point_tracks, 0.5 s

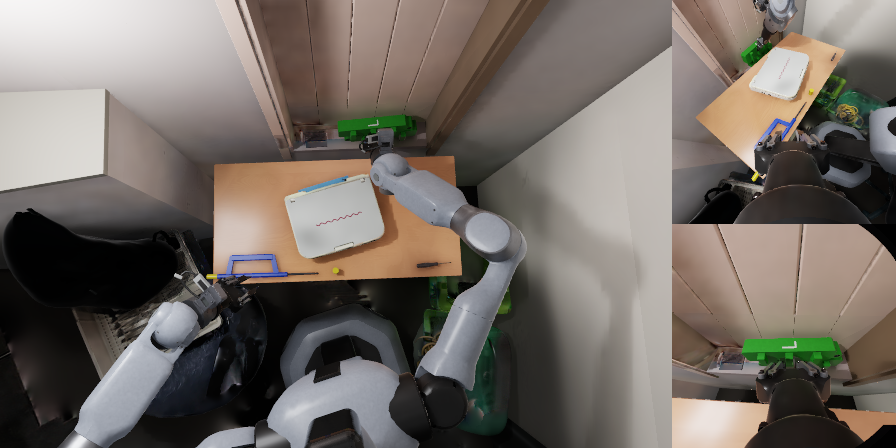R 120 -291 1433, -6 -53 85, 99 -10 1, 18. L -228 161 1216, 41 -18 90, 60 79 -12, 33. Camera 1363, 0 -14 -99
0: (378.8, 147.5, 1.331)
1: (367.5, 133.9, 1.433)
2: (379.2, 132.7, 1.433)
10: (224.6, 297.5, 1.109)
11: (258.1, 290.9, 1.213)
12: (246.7, 275.3, 1.219)

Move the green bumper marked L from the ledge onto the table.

0: (379.0, 146.6, 1.308)
1: (370.2, 132.6, 1.410)
2: (376.5, 132.0, 1.410)
10: (224.7, 297.6, 1.109)
11: (258.1, 290.9, 1.213)
12: (246.7, 275.2, 1.219)
